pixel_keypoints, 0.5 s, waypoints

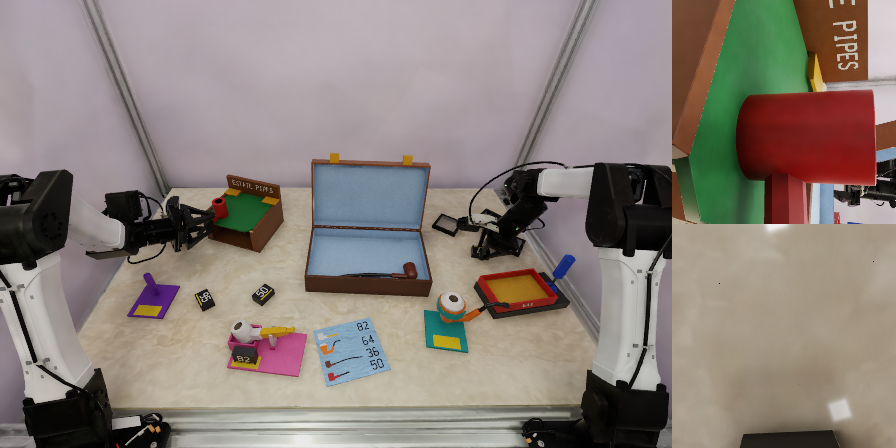R 391 74 880, -34 65 67, 25 -63 74, 30. L -319 -3 828, 78 -18 60, 29 -75 -59, 41. Camera 638, 1 -76 -65

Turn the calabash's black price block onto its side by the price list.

R681472441644523454644516431 L302515479358484478357515484
